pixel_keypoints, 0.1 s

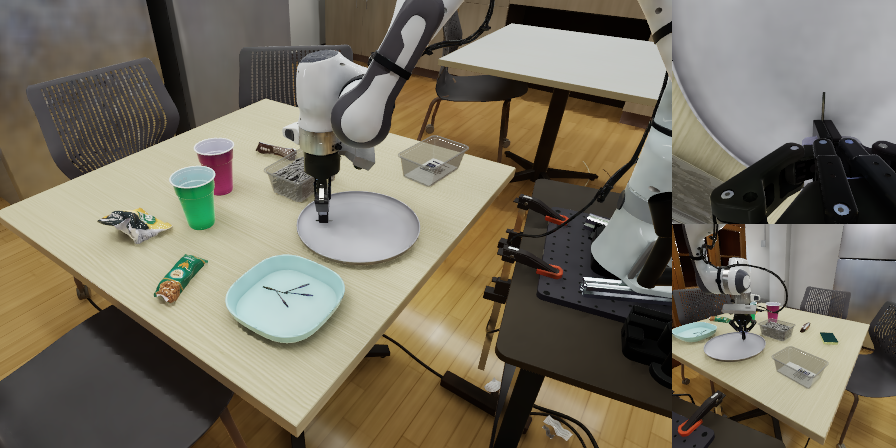R -27 -16 1005, 1 82 58, -2 58 -82, 3. Camera 583, -1 -82 -58

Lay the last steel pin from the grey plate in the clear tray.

R486405487488476485487481490
